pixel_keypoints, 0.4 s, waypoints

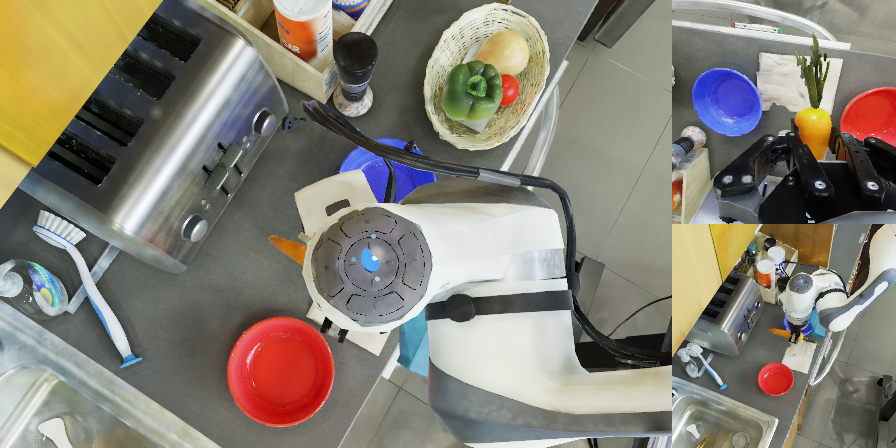R 24 64 683, 1 11 99, -43 90 -10, 34. Camera 843, 0 -22 -98

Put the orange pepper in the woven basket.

R639392549621403538614425545
